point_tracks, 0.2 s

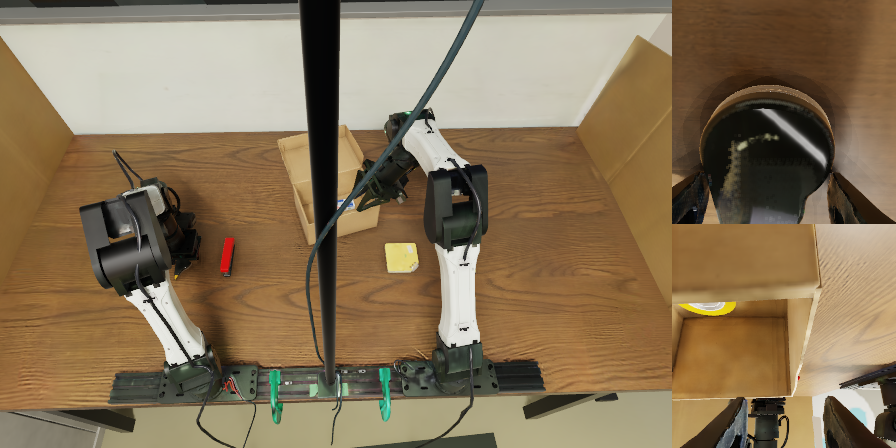R 54 -54 972, -62 60 50, 33 78 -53, 36. L -381 91 1008, 0 56 83, 100 -2 1, 57. Camera 907, 1 -55 -83
0: (392.2, 168.6, 0.912)
1: (354.1, 193.2, 0.987)
2: (362.4, 210.6, 0.957)
10: (168.1, 234.5, 0.909)
11: (200.0, 259.9, 1.009)
12: (169.3, 260.6, 1.008)

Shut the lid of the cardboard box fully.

0: (392.2, 168.5, 0.912)
1: (354.1, 193.1, 0.988)
2: (362.3, 210.5, 0.958)
10: (165.5, 229.5, 0.898)
11: (197.7, 254.9, 0.999)
12: (166.7, 255.2, 0.998)
